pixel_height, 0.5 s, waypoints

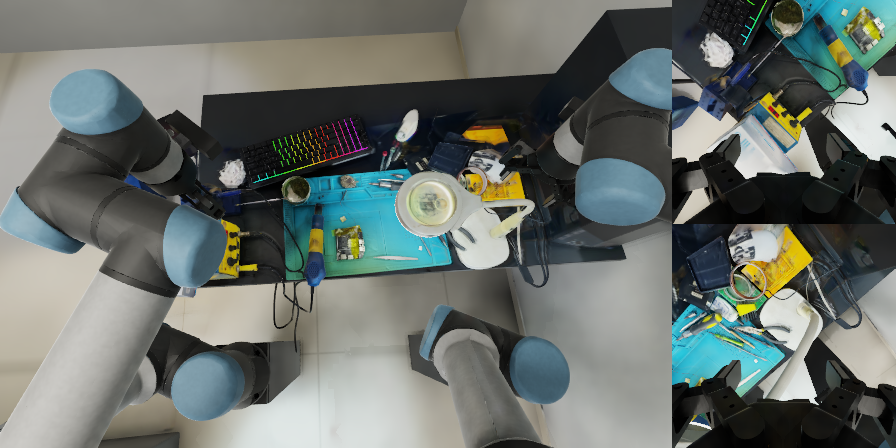R 361 590 273, 1 100 -1, 78 -1 -63, 85. L -264 575 246, 1 100 2, 78 1 -63, 85. Camera 898, -1 95 32, 100 2 0

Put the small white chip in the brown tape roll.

R519168317499522495500 L217202303500500500460
